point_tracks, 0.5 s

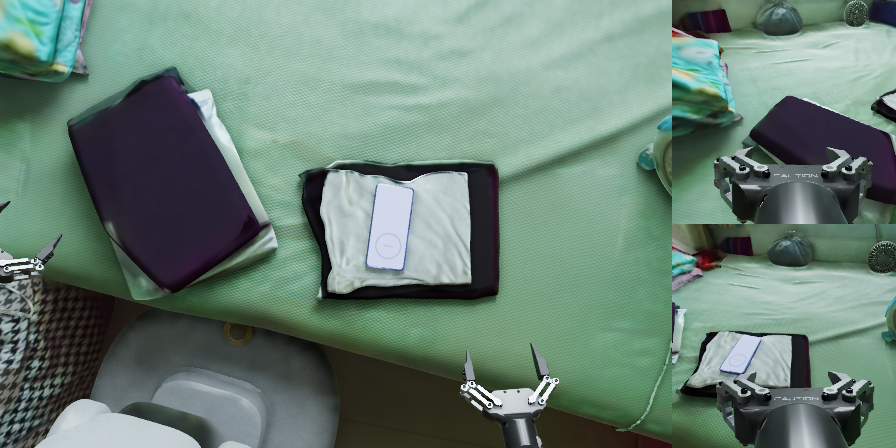R 260 194 1001, -5 -79 62, 100 -7 -1, 101. L -489 -10 1023, 42 -65 63, 85 53 -2, 101. Camera 1208, 0 -4 -100
0: (516.2, 418.8, 0.927)
1: (461.2, 348.0, 1.002)
2: (537.0, 342.7, 1.001)
10: (-21.7, 269.1, 0.947)
11: (67.0, 237.8, 1.022)
12: (4.9, 198.3, 1.025)

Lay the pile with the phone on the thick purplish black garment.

0: (522.7, 399.7, 0.928)
1: (468.8, 330.3, 0.999)
2: (534.5, 328.5, 1.013)
10: (13.7, 269.6, 0.942)
11: (96.5, 236.8, 1.021)
12: (39.7, 204.3, 1.027)
